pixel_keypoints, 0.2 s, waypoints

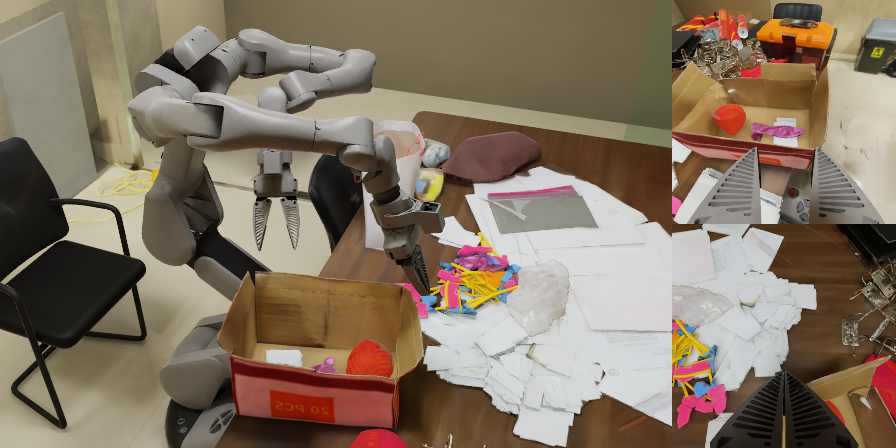R 191 143 1591, 36 83 43, -32 54 -78, 0. L -136 47 1700, 4 99 -14, -100 3 -1, 71. Camera 1265, 0 -83 -56

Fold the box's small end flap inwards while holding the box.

R571531500589594500587603500 L435457496418535495454533496
